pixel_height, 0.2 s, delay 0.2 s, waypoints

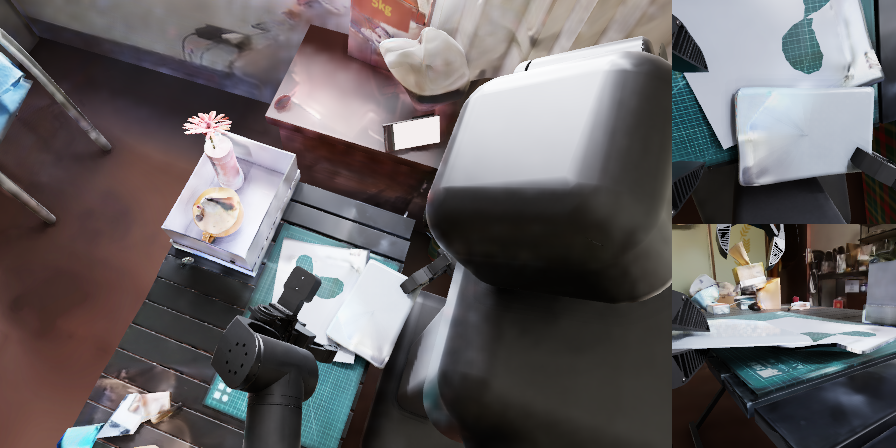R 160 1066 304, -84 21 -50, 18 98 11, 9. L -36 982 173, 39 91 13, 78 -26 -56, 73. Camera 1102, 0 92 40, 100 0 0

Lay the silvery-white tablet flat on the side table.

R412281065499500500491 L312341126501499501499
